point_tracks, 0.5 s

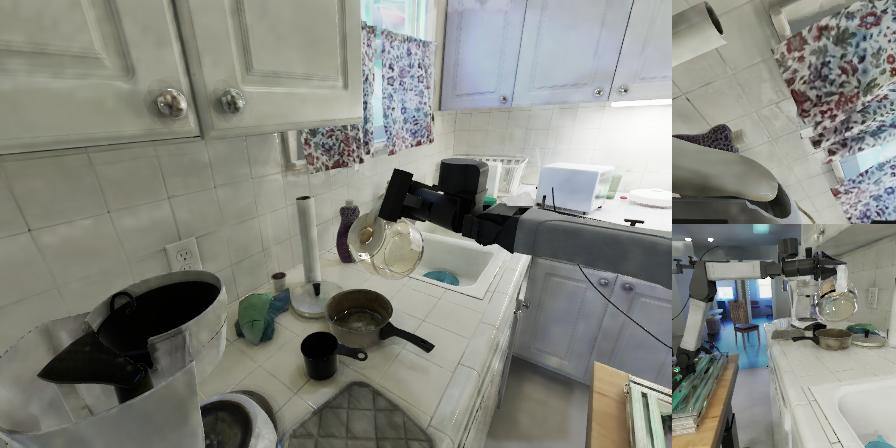R 160 -65 665, -48 -32 82, 30 -94 -19, 17. Camera 495, -6 -93 -35
0: (445.5, 210.6, 0.566)
1: (402.1, 203.8, 0.668)
2: (407.5, 188.7, 0.661)

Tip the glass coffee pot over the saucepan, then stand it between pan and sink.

0: (460.1, 221.0, 0.618)
1: (419.0, 212.9, 0.721)
2: (423.7, 206.8, 0.723)
